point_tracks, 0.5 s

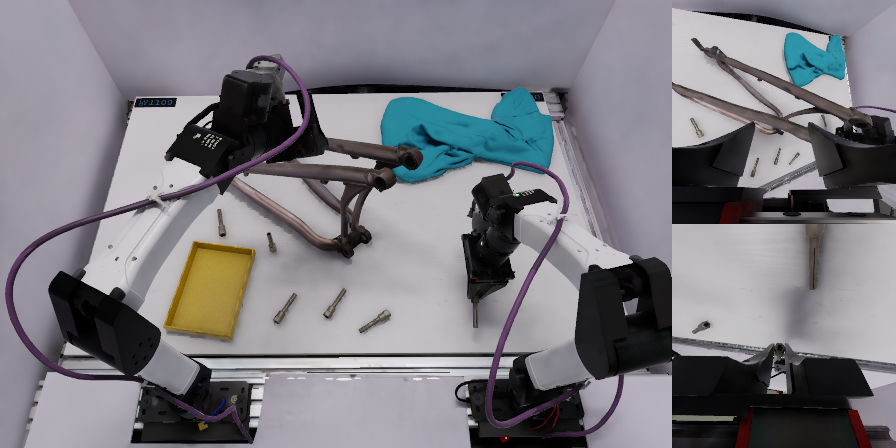R 273 131 951, -10 50 86, 99 5 9, 18. L -63 -142 850, 38 -34 86, 90 -6 -42, 86. Camera 953, -2 -51 -86
0: (499.3, 264.1, 0.848)
1: (466.0, 290.2, 0.949)
2: (484.7, 290.9, 0.952)
10: (265.6, 158.2, 0.746)
11: (327.4, 139.1, 0.827)
12: (274.5, 146.9, 0.872)

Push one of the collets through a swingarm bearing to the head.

0: (525.4, 241.7, 0.840)
1: (502.0, 276.2, 0.937)
2: (510.6, 272.3, 0.942)
10: (265.6, 158.1, 0.746)
11: (327.4, 139.0, 0.827)
12: (274.5, 146.8, 0.872)
